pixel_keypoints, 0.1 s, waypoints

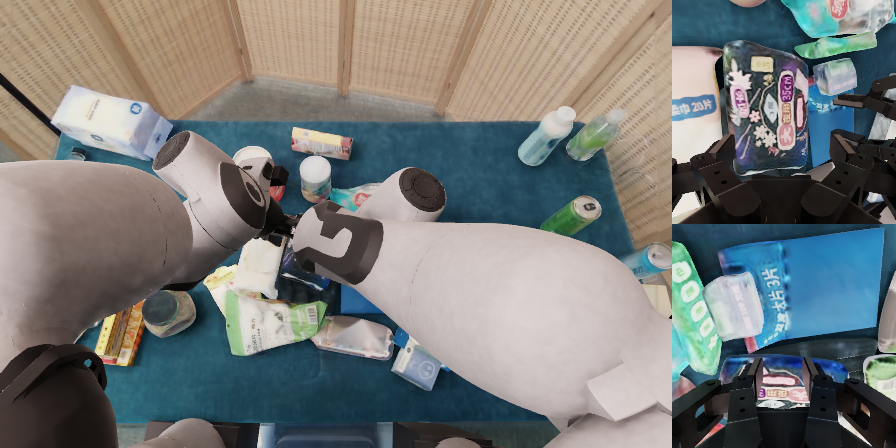R 22 58 808, -28 32 91, -18 91 -37, 36. L -79 35 792, 44 42 79, 88 -2 -48, 85. Camera 851, 2 -38 -93

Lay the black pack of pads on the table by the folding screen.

R531516500513521502508563499 L426490500484528498439528501
